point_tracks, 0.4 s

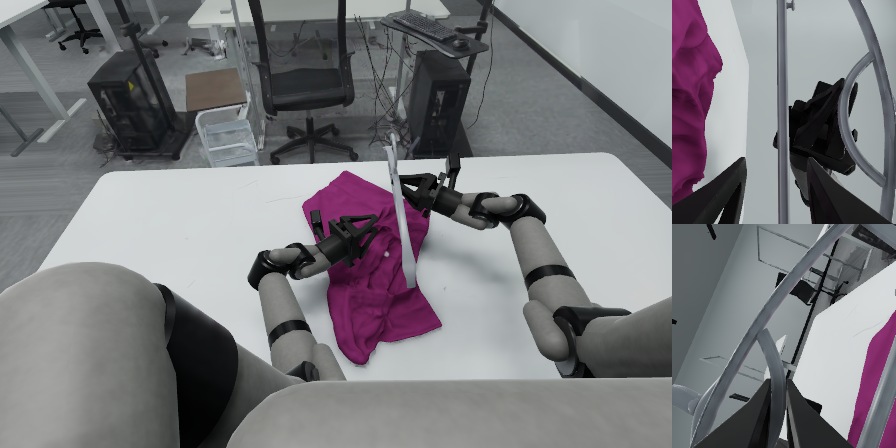R 134 -93 723, -87 -42 27, 11 38 92, 9. L 80 2 727, 81 -48 34, -10 -68 -73, 38. Base. Camera 653, -1 -68 -74
0: (450.5, 203.4, 0.690)
1: (398.0, 177.8, 0.709)
2: (397.2, 184.6, 0.736)
10: (327.6, 252.8, 0.686)
11: (372.2, 215.7, 0.706)
12: (372.8, 233.7, 0.748)
base: (0.000, 0.000, 0.000)

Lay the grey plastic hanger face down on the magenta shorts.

0: (450.5, 203.4, 0.690)
1: (397.9, 179.0, 0.714)
2: (397.3, 183.6, 0.732)
10: (349.3, 240.9, 0.706)
11: (392.5, 205.2, 0.723)
12: (392.7, 223.6, 0.764)
